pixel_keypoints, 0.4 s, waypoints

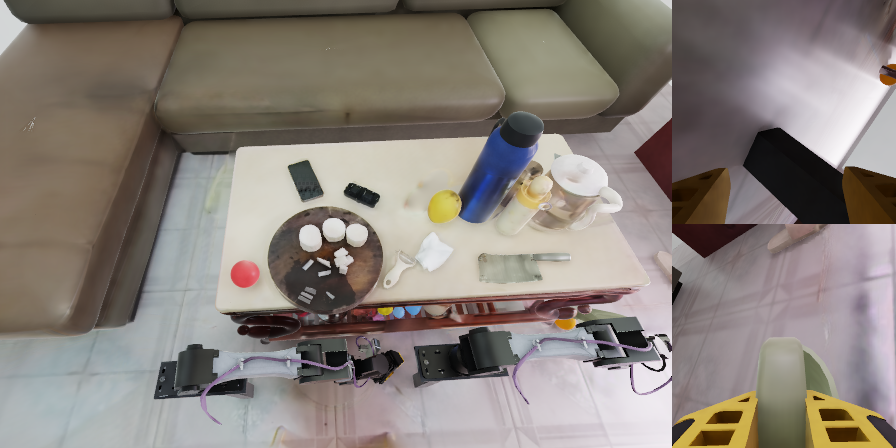R 927 334 1018, 71 -23 66, 24 97 7, 16. L 209 500 1124, 78 18 60, 48 -78 -39, 55. Camera 1290, 0 -53 -85

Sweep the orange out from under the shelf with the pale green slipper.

R781680498788656497789665494 L535716500566700498552723502
